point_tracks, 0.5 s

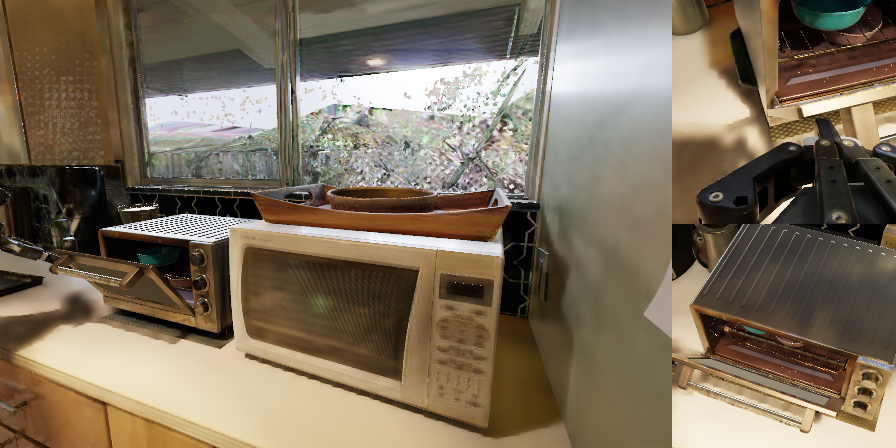R -701 86 805, 50 47 73, 78 11 -61, 0. Camera 439, 0 -98 -19
0: (-9.3, 237.2, 0.718)
1: (51.2, 258.0, 0.811)
2: (53.3, 259.5, 0.799)

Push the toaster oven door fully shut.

0: (28.3, 216.0, 0.776)
1: (77.4, 241.6, 0.866)
2: (79.9, 242.7, 0.854)
